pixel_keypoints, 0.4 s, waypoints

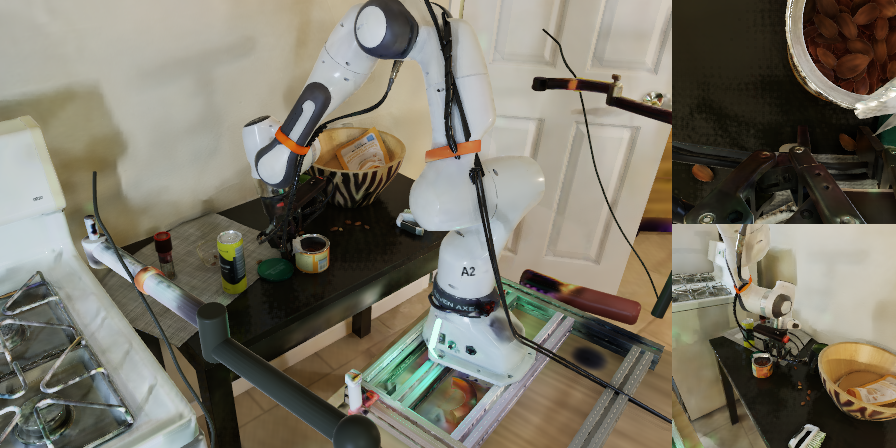R -117 68 1505, 19 89 42, -48 46 -75, 40. Camera 859, 0 -85 -52

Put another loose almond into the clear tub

R444476500457537490453542510
